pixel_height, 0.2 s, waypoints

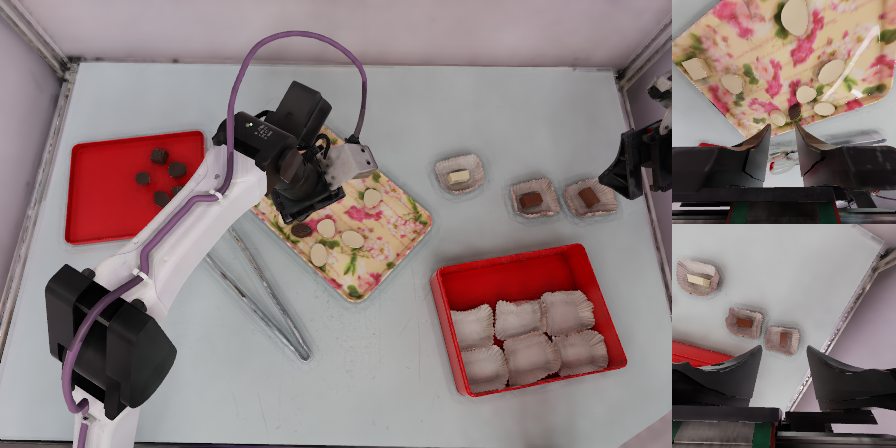R 460 632 316, -27 77 58, 91 0 42, 70. L -62 678 269, 27 95 14, 38 2 -92, 36. Camera 750, 0 94 33, 100 0 0

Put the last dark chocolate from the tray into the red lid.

R625167119500500500499 L299215081498513500499
